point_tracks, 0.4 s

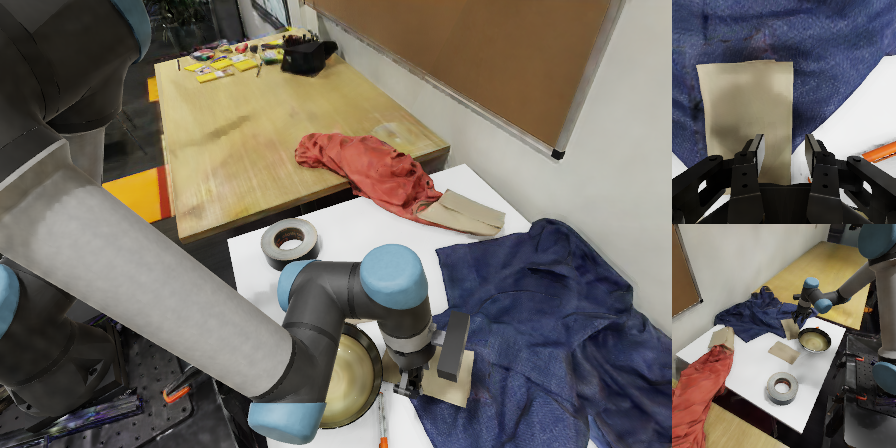R 143 260 616, 26 71 66, -41 70 -59, 37. Camera 711, -10 -70 -71
0: (410.4, 340.6, 0.537)
1: (423.6, 359.5, 0.632)
2: (414.6, 391.0, 0.599)

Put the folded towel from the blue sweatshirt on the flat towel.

0: (409.4, 343.2, 0.542)
1: (422.3, 361.7, 0.638)
2: (413.4, 392.9, 0.604)
